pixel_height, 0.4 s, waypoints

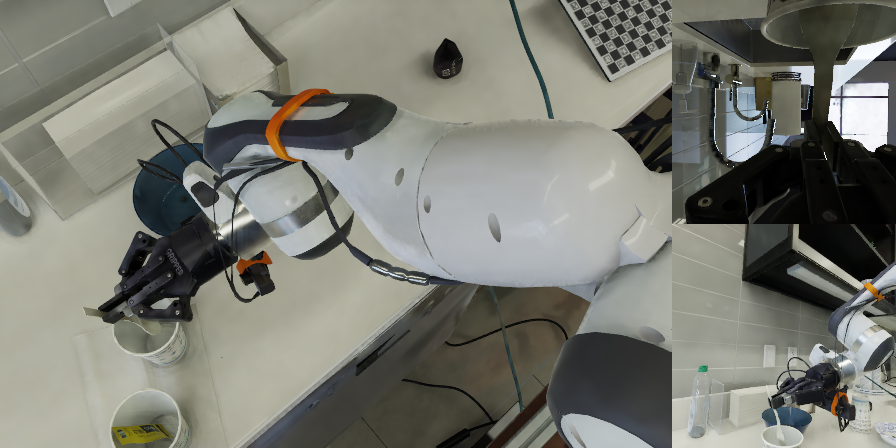R -271 696 230, -82 31 -48, 50 0 -86, 11. Camera 882, 0 89 45, 100 0 0

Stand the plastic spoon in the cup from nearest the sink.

R124321150502500498490
